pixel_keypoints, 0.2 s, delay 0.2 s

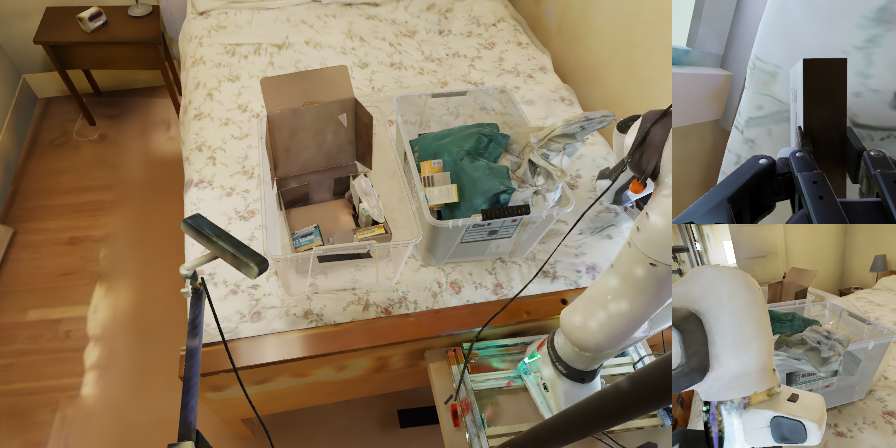R 866 -64 1286, 50 49 71, -80 58 16, 25. Camera 1103, 0 -57 -82

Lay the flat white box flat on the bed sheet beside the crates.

R790444522795475522789481519
